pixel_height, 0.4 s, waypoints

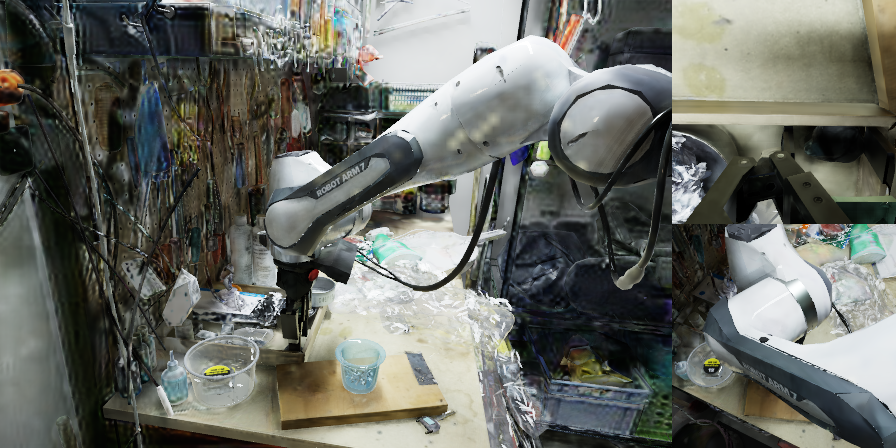R -60 473 730, 1 100 -1, -15 -1 -99, 54. Camera 506, 1 32 95, 100 -2 0

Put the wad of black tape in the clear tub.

R296338021501500502499
